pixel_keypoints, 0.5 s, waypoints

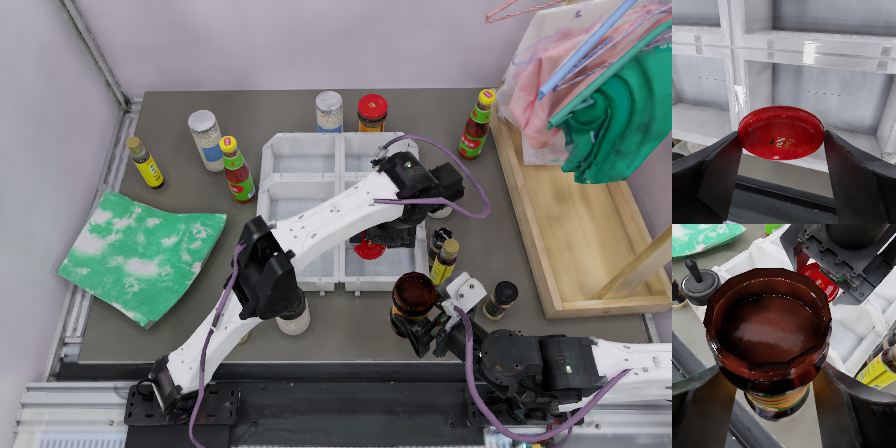R 124 131 814, -65 -54 53, 75 -58 33, 57. L 66 29 951, -24 9 97, 97 9 23, 65. Camera 969, -2 -49 -87

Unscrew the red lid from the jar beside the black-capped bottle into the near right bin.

R635696500568632508585611492 L559532528551536521529533533
